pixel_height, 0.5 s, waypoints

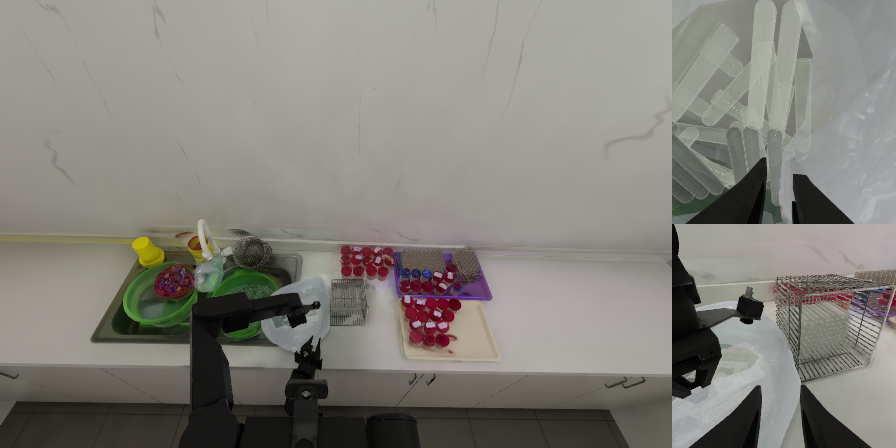R -40 1109 429, 26 14 95, 96 0 -27, 26. L -126 1188 532, 0 100 0, 39 0 -92, 16. Camera 1234, 3 73 69, 100 -3 0

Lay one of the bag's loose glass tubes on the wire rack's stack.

R316340125499499501501 L297324029500499500501
